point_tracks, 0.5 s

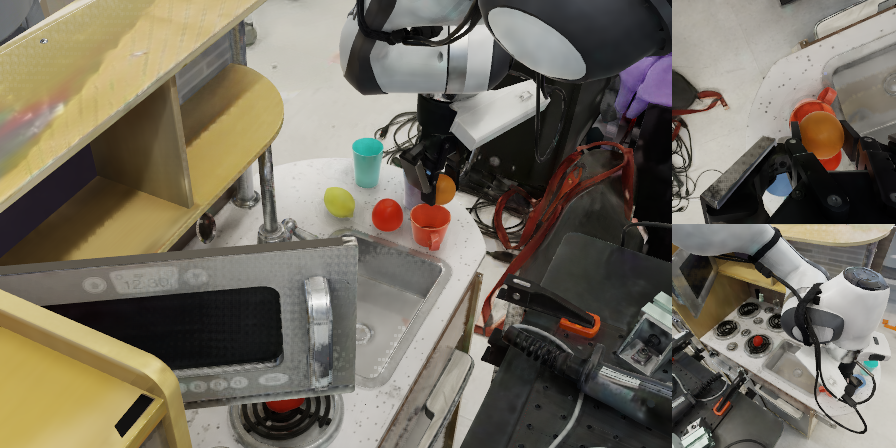R 143 -46 1140, 3 76 65, -76 44 -48, 41. Camera 816, 0 -75 -66
0: (445.6, 116.2, 1.061)
1: (456.0, 180.9, 1.154)
2: (424.7, 199.9, 1.125)

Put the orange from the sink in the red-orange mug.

0: (438.6, 117.2, 1.072)
1: (437.4, 186.9, 1.156)
2: (426.5, 193.1, 1.146)
